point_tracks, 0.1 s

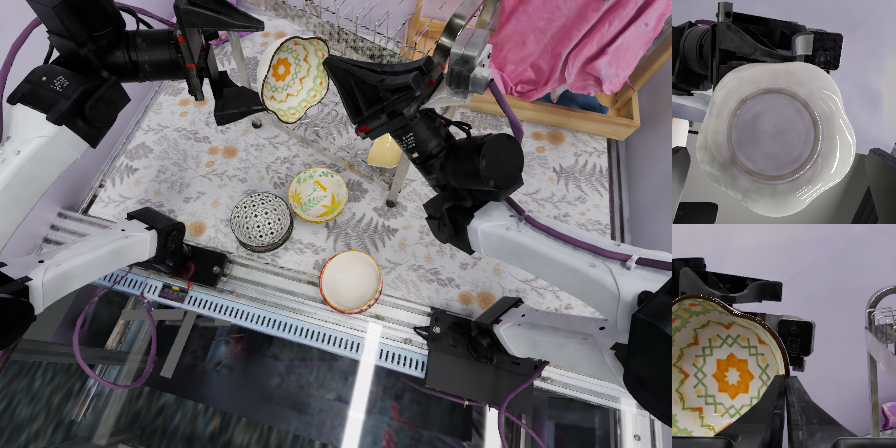R 1 -185 413, -65 -68 -34, 51 -72 46, 2. L -89 -186 420, 99 -8 7, 1 -61 -79, 91. Camera 705, 0 -41 -91
0: (398.8, 142.1, 0.453)
1: (332.2, 68.5, 0.408)
2: (342.1, 58.5, 0.418)
10: (154.4, 70.9, 0.411)
11: (251.3, 15.3, 0.376)
12: (266.6, 106.8, 0.464)

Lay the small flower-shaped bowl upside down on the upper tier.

0: (398.8, 142.1, 0.453)
1: (332.7, 68.0, 0.408)
2: (341.6, 59.0, 0.417)
10: (162.6, 73.0, 0.412)
11: (259.1, 12.2, 0.380)
12: (274.0, 104.9, 0.468)
